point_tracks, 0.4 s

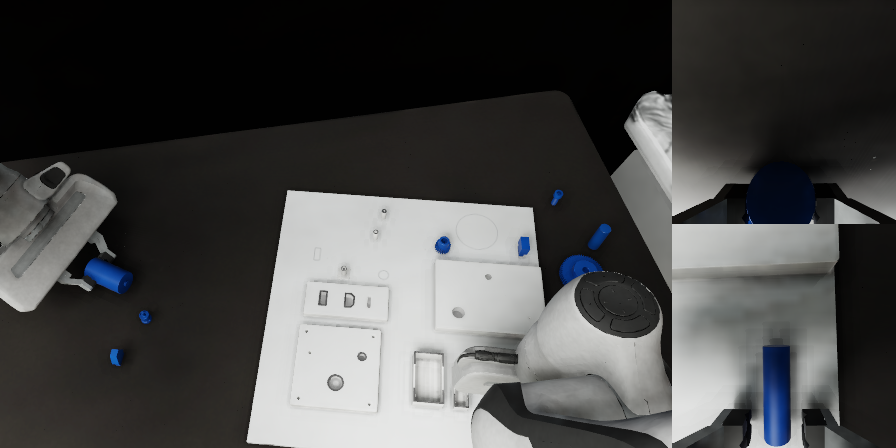R 241 217 741, 1 53 85, 99 10 -7, 28. L -343 65 842, 65 62 44, 41 -78 48, 33. Camera 765, 0 -53 -85
0: (557.3, 364.7, 0.639)
1: (508.3, 393.6, 0.743)
2: (546.9, 398.3, 0.739)
10: (22.0, 216.9, 0.789)
11: (107.3, 254.4, 0.854)
12: (85.1, 284.3, 0.829)

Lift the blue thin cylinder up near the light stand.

0: (557.3, 364.7, 0.639)
1: (519.5, 395.0, 0.742)
2: (535.6, 396.9, 0.740)
10: (21.7, 216.6, 0.788)
11: (110.9, 249.1, 0.858)
12: (80.8, 289.5, 0.824)
